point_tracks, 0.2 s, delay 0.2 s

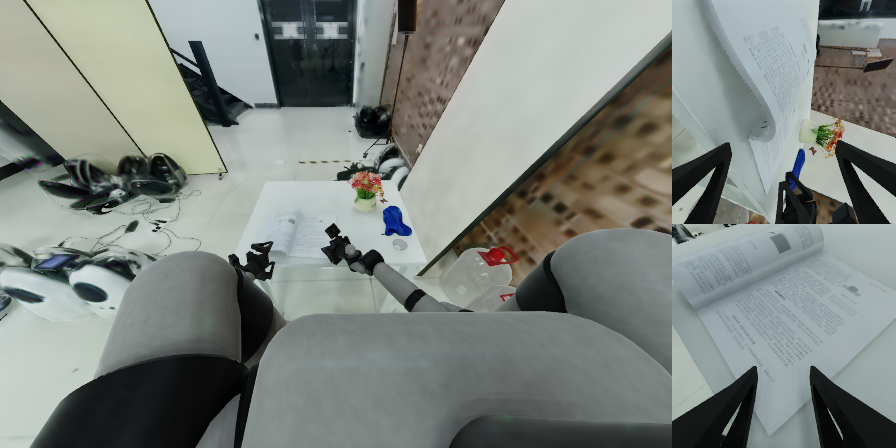R -35 93 775, -63 -6 77, 67 -53 51, 45. L -247 113 717, 28 -38 88, 7 -91 -42, 89. Base. Camera 661, 0 -70 -72
0: (347.2, 251.7, 0.682)
1: (321.8, 251.4, 0.758)
2: (332.8, 242.1, 0.791)
10: (249.7, 272.9, 0.612)
11: (270.1, 241.2, 0.695)
12: (272.2, 265.2, 0.740)
base: (0.000, 0.000, 0.000)

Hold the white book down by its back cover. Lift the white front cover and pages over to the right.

0: (346.1, 252.6, 0.691)
1: (321.2, 252.2, 0.767)
2: (331.9, 243.0, 0.800)
10: (250.2, 274.6, 0.616)
11: (269.6, 242.6, 0.698)
12: (272.9, 266.5, 0.744)
base: (0.000, 0.000, -0.001)
